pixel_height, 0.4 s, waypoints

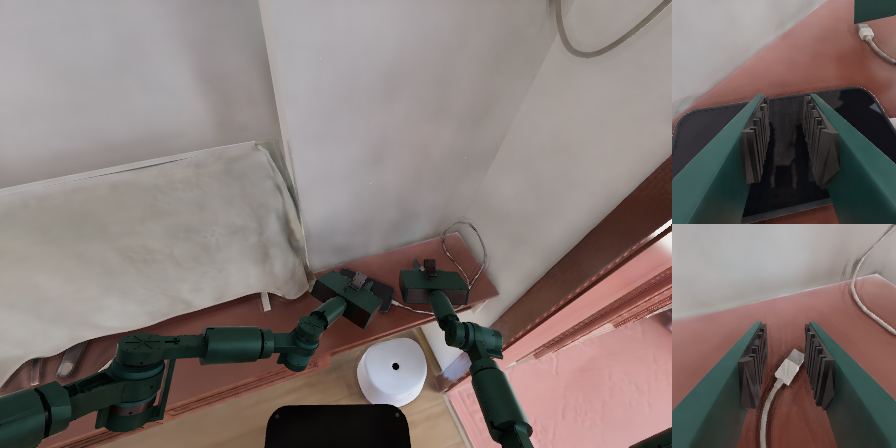R 238 797 464, 3 54 84, 100 0 -3, 26. L 73 795 406, 43 63 64, 83 1 -56, 23. Base. Camera 832, -1 79 61, 100 1 0

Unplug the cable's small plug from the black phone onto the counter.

R423264037500501499520 L364284035499499500499 B500500500
